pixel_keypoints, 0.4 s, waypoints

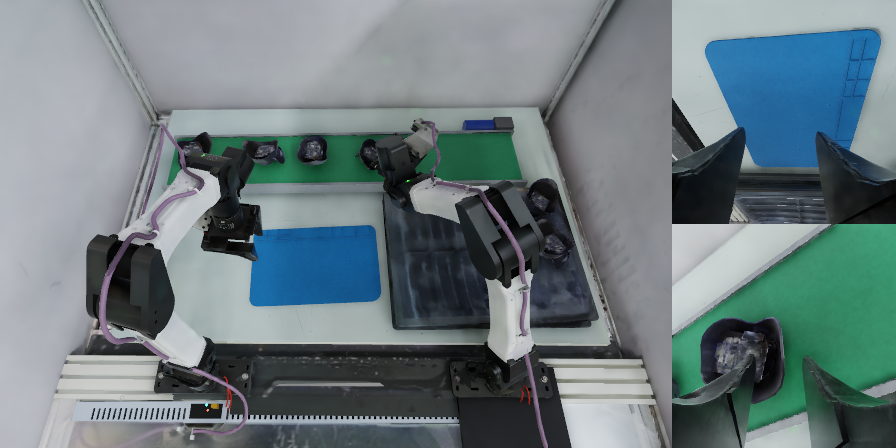R 137 -163 1087, 14 -56 82, 85 49 19, 37. L -179 43 937, -3 53 85, 6 -85 53, 56. Camera 950, -2 -50 -86

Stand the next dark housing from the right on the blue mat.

R553436506546395506562410506 L410484500421506502415555498
